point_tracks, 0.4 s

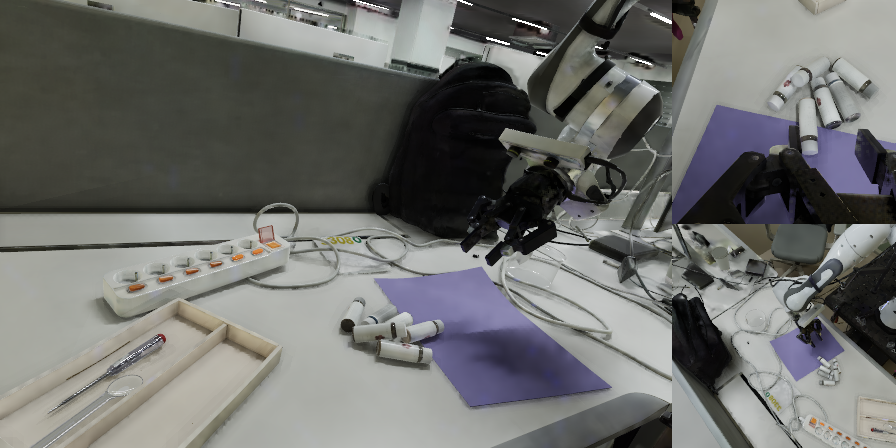R 223 42 616, -73 66 -16, -50 -36 79, 47. Camera 366, 18 -92 -36
0: (529.6, 201.2, 0.636)
1: (496.8, 260.3, 0.590)
2: (463.2, 242.6, 0.643)

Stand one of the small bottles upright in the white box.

0: (503.3, 257.9, 0.665)
1: (469.7, 312.5, 0.606)
2: (438.2, 290.5, 0.655)
